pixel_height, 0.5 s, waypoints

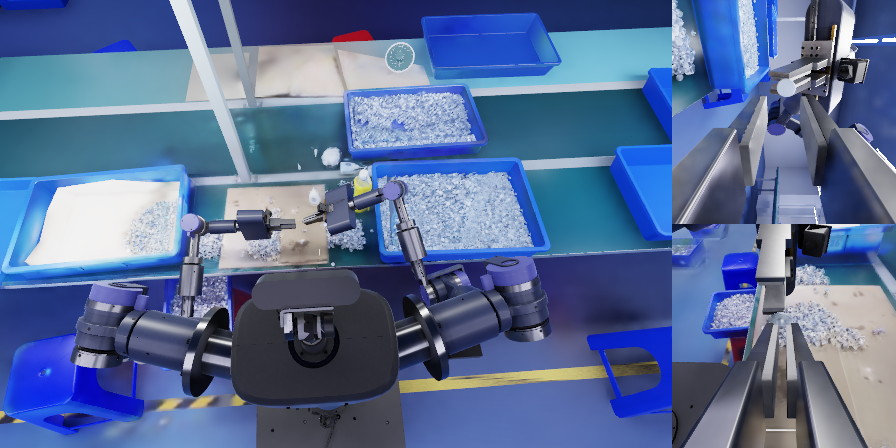R -105 1092 612, -86 50 -5, -6 0 100, 4. L -160 1094 601, 100 1 5, 1 -100 -1, 20. Camera 1286, -1 88 48, 100 1 0

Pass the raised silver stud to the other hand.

R308221194500500500499 L293223193500500499499
